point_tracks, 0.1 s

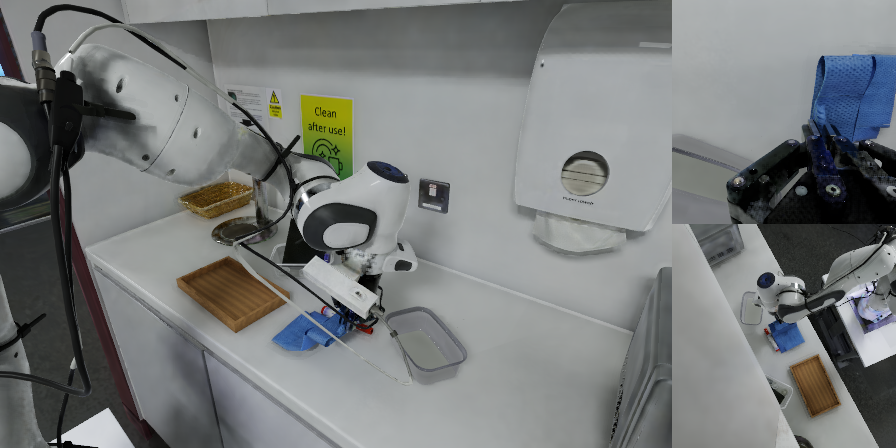R 23 198 789, -16 82 55, -77 -45 46, 9. Camera 604, -2 -90 -44
0: (359.1, 278.7, 0.723)
1: (353.1, 328.1, 0.782)
2: (341.8, 319.9, 0.795)

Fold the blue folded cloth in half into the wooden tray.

0: (332.5, 243.2, 0.723)
1: (328.3, 295.3, 0.781)
2: (320.7, 290.0, 0.791)
